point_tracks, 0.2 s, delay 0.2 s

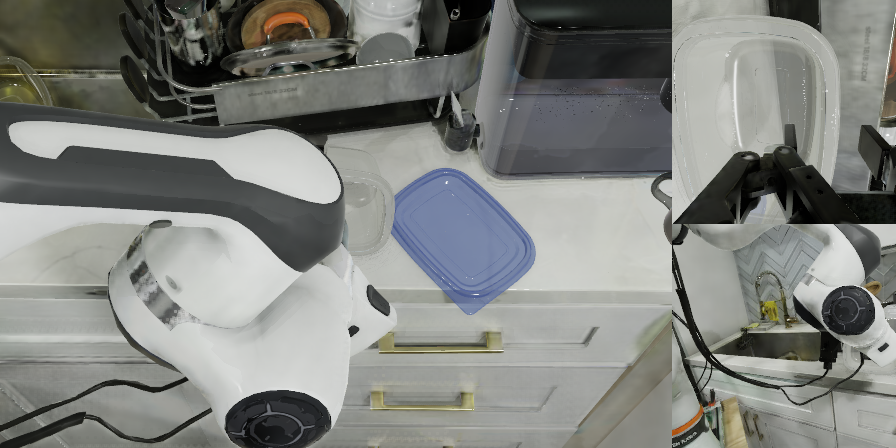R -19 -55 813, 5 -53 85, 3 -85 -53, 51. Camera 782, 0 -50 -87
0: (307.0, 233.5, 0.711)
1: (316.4, 199.2, 0.832)
2: (317.7, 136.3, 0.794)

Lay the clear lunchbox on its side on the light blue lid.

0: (307.2, 233.7, 0.711)
1: (317.2, 180.0, 0.819)
2: (317.6, 156.8, 0.806)
